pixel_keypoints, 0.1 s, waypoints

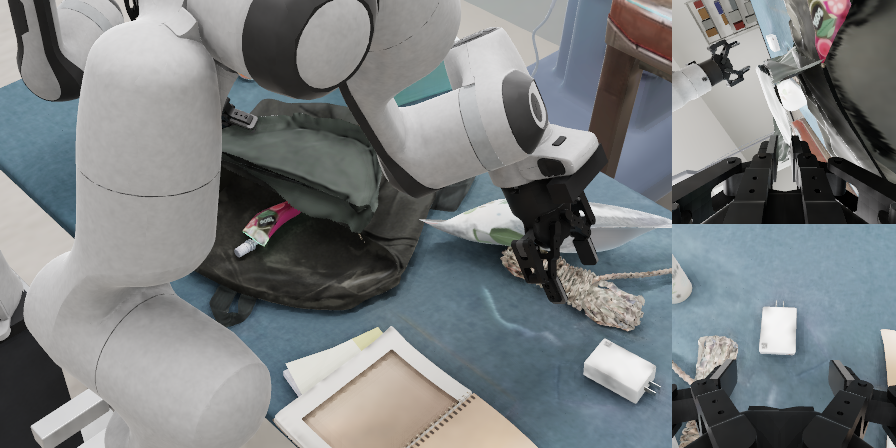R 296 65 1192, 43 84 33, -60 54 -58, 75. L -138 -153 1443, 92 36 -15, 0 39 92, 11. Camera 999, 0 -74 -68

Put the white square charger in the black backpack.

R711463511760553511724619510 L338309501410353497408344503
